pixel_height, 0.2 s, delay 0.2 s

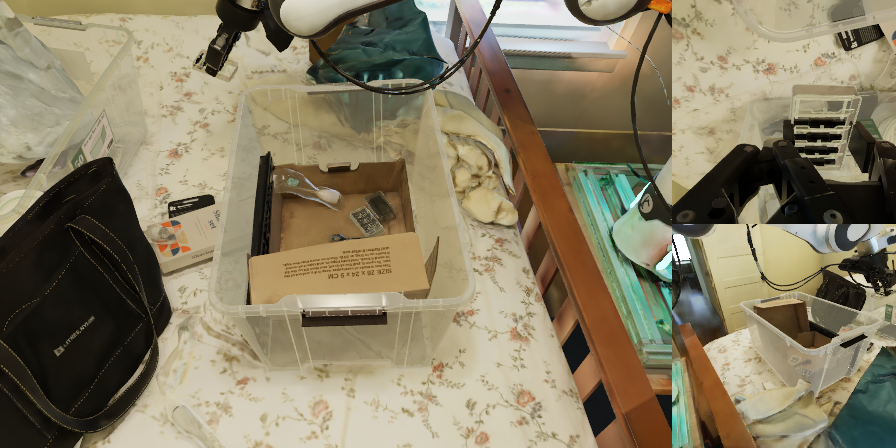R -221 567 878, -45 88 16, -27 3 -96, 45. Camera 908, 0 76 65, 100 0 0

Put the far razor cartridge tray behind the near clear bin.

R202088274496499501460
